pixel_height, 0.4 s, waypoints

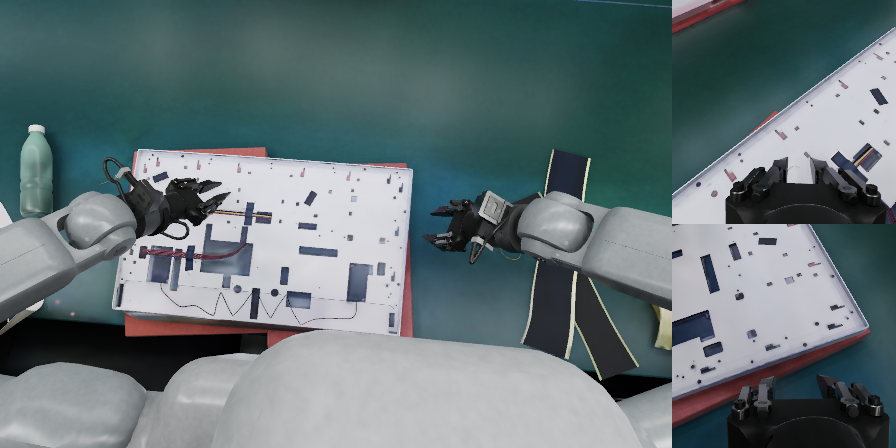R 184 964 220, -42 88 20, 40 -3 92, 49. L -225 955 290, 45 76 47, 68 4 -73, 27. Camera 1073, 0 97 22, 100 0 0

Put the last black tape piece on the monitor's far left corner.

R461230095500499499501 L245196116500491499502
